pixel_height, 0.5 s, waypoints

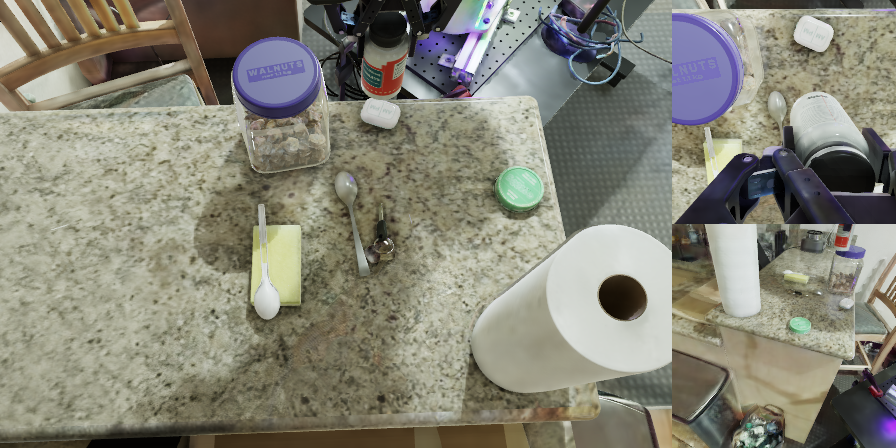R 53 475 397, 0 100 1, 100 0 2, 51. Camera 733, 0 93 36, 100 0 0

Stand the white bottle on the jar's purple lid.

R297017276498498501459
